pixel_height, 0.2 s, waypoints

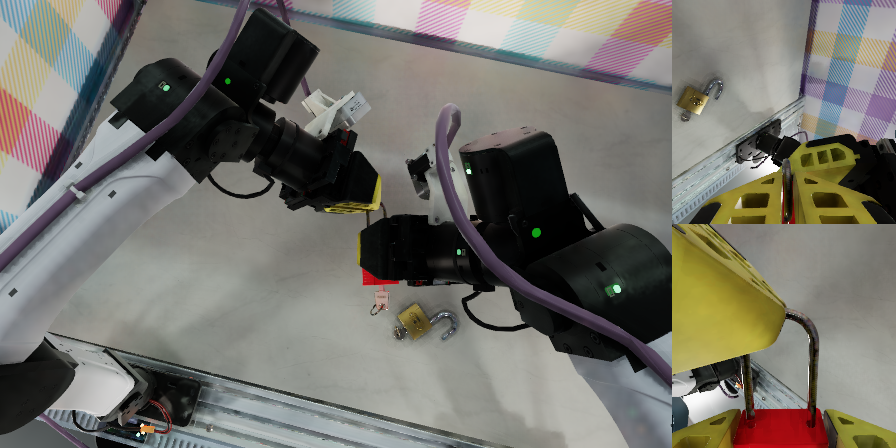R 53 471 101, -61 77 19, 79 60 12, 38. L 41 461 155, 78 56 -27, 57 -82 -5, 4. Camera 748, 1 96 27, 100 -1 0

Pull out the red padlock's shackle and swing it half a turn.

R381251277500501500462 L370198287503499500496
